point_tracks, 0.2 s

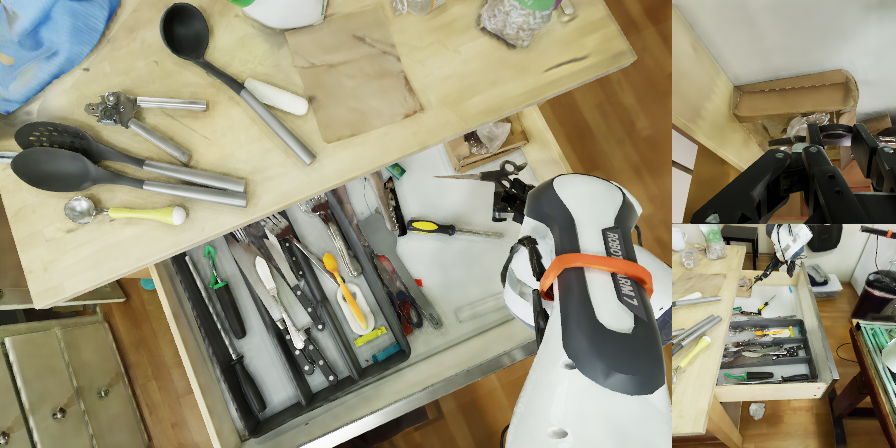R 304 -65 705, -12 -49 86, -99 16 -4, 29. Camera 622, 0 -16 -99
0: (547.8, 219.7, 0.601)
1: (522.2, 184.7, 0.706)
2: (495.4, 189.0, 0.704)

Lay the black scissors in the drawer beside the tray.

0: (529.8, 221.7, 0.671)
1: (502.7, 190.1, 0.774)
2: (492.6, 191.7, 0.774)
